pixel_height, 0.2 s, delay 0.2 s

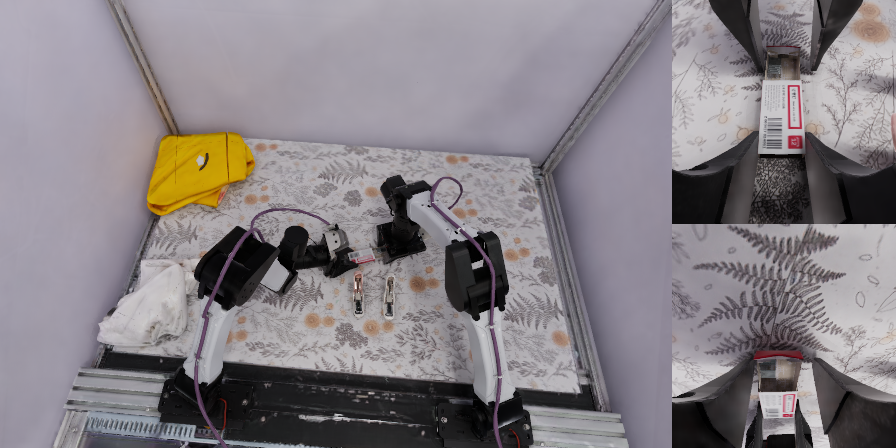R 152 973 499, 4 100 -1, 27 -2 -96, 52. L 60 970 480, 94 22 25, 26 1 -97, 37. Camera 987, 1 86 52, 100 -2 0

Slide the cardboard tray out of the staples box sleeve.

R388250021502502501494 L352257018500500500498
